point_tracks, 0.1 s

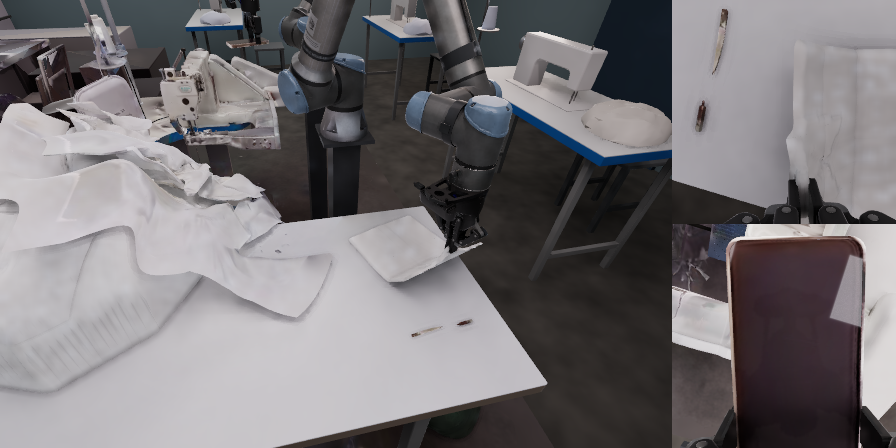R -345 -774 1496, 0 78 62, -49 -54 68, 81. L 259 50 788, 0 78 62, -51 -54 67, 9. Camera 616, 0 -78 -62
0: (250.7, 9.2, 1.421)
1: (259.0, 44.3, 1.462)
2: (251.1, 39.8, 1.531)
10: (463.6, 202.3, 0.714)
11: (446.7, 242.4, 0.798)
12: (456.3, 250.0, 0.779)

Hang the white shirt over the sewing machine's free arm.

0: (250.6, 9.2, 1.421)
1: (257.4, 43.4, 1.475)
2: (252.6, 40.7, 1.517)
10: (445.0, 153.5, 0.670)
11: (430.8, 202.4, 0.751)
12: (437.1, 207.3, 0.738)
